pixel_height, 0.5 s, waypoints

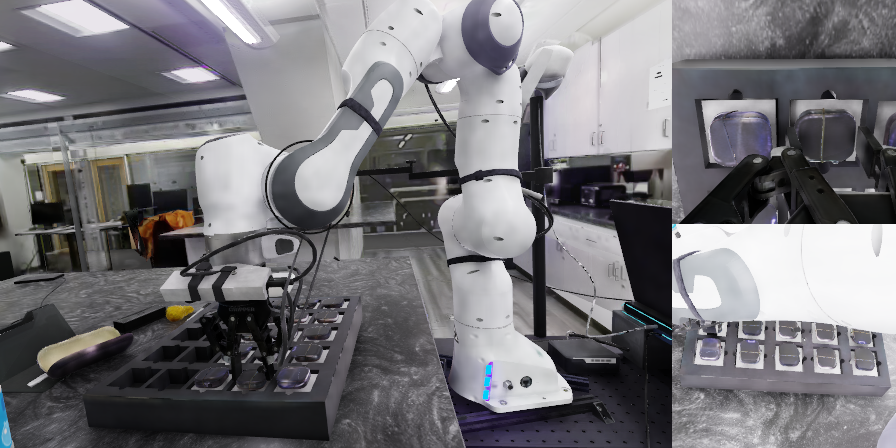R -148 281 523, 1 100 0, -98 1 18, 44. Camera 349, -1 13 99, 100 8 0

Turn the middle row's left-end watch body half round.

R252368072500500500512
